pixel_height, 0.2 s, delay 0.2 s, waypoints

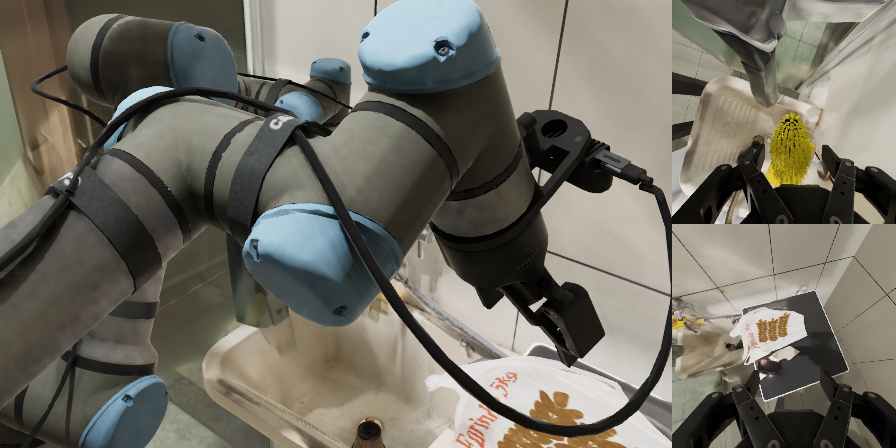R 169 392 494, 41 87 27, 55 0 -83, 87. L -23 732 1274, -6 100 3, 34 0 94, 82. Camera 1163, 0 51 86, 100 0 0

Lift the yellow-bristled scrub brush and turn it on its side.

L323234395501499500499
